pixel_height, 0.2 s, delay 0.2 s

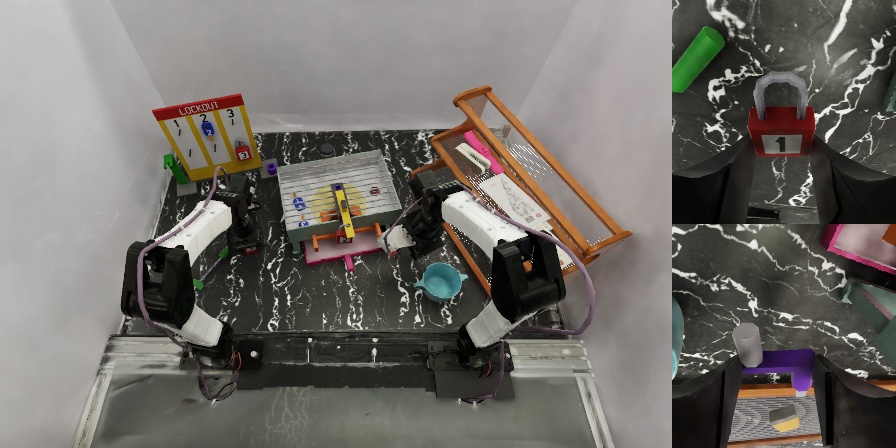R 205 883 479, -23 97 3, -51 -15 85, 57. L -248 897 464, -4 97 24, 98 -1 22, 42. Camera 962, -2 86 52, 100 2 0

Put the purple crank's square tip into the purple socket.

R424234113506533530459 L232222093550500513458
